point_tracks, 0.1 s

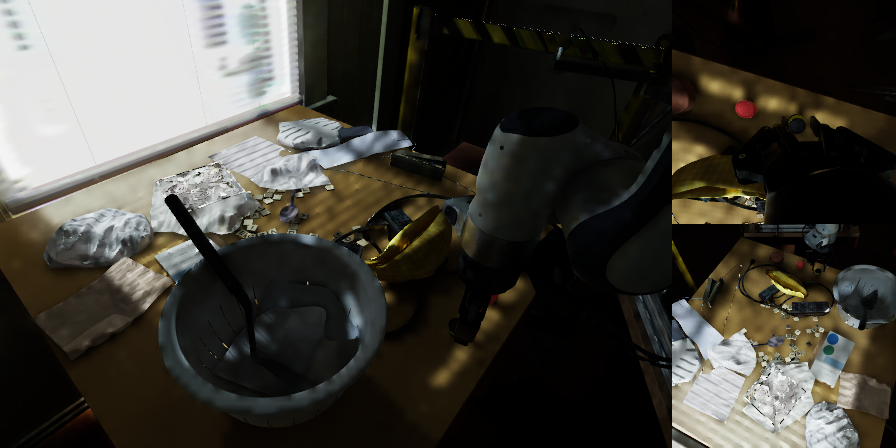R 203 160 619, -1 77 64, -44 57 -70, 48. Camera 534, 2 -77 -64
0: (485.0, 273.2, 0.542)
1: (469.9, 310.5, 0.643)
2: (460.7, 343.1, 0.595)

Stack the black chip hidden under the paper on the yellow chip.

0: (486.2, 272.0, 0.540)
1: (470.9, 309.8, 0.640)
2: (461.6, 342.3, 0.593)
